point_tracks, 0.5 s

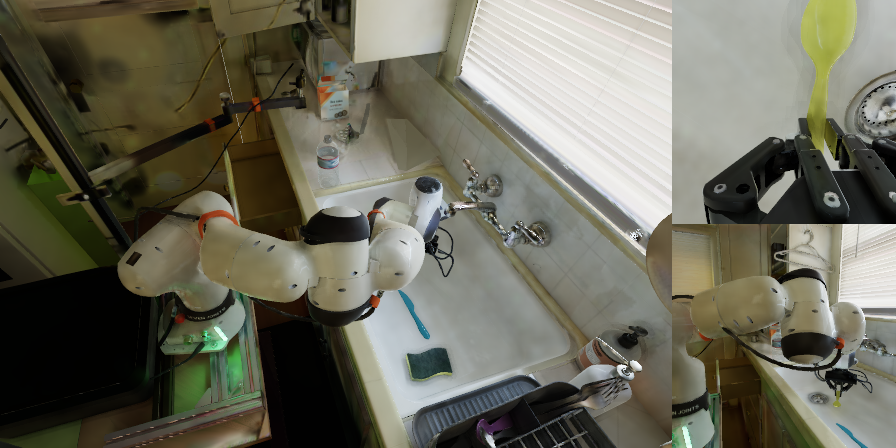R 278 71 1222, 10 52 85, -89 -33 30, 17. Camera 1008, 0 -67 -74
0: (419.2, 226.7, 1.121)
1: (420.8, 246.3, 1.217)
2: (410.4, 242.6, 1.228)

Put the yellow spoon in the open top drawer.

0: (413.4, 223.6, 1.105)
1: (412.2, 242.5, 1.205)
2: (406.5, 240.9, 1.210)
